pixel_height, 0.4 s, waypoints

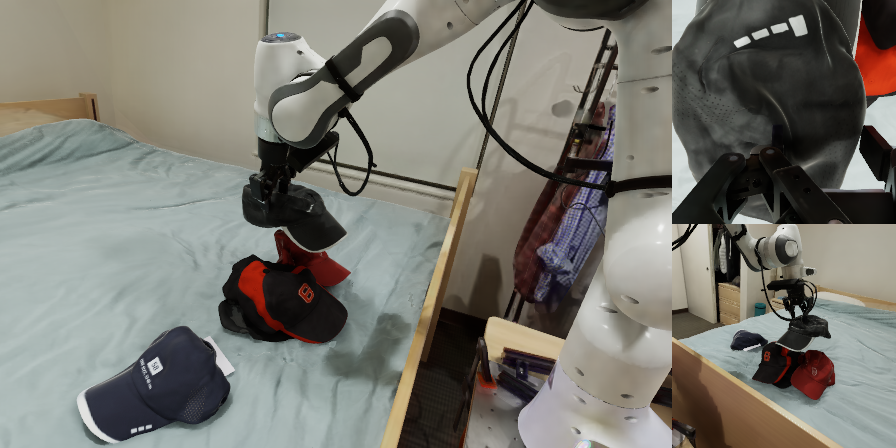R -106 324 807, -4 96 29, -48 23 -85, 59. Camera 578, 4 42 91, 100 -10 0

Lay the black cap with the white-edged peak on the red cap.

R289200230490496518460
